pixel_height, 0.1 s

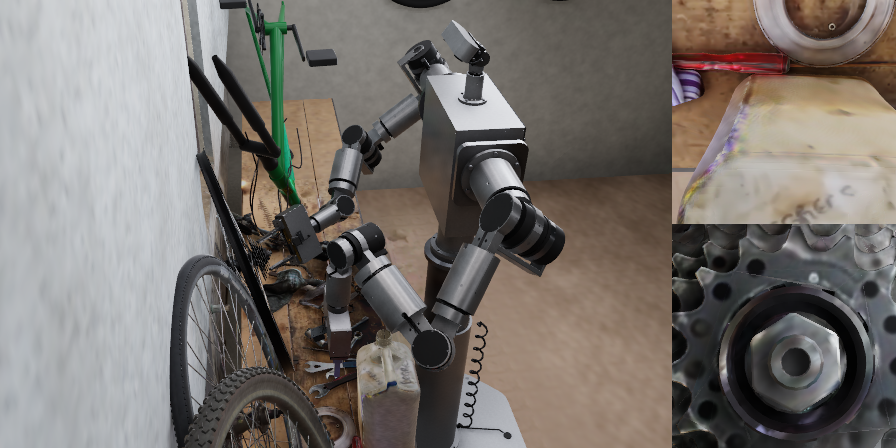R -179 1109 1482, -70 5 -71, -37 -88 30, 73. L -3 1129 1125, -4 100 1, -11 -1 99, 78. Camera 1432, 0 56 83, 100 0 0

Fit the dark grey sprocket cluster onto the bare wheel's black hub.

R268254323500500500464 L335358303500500500500
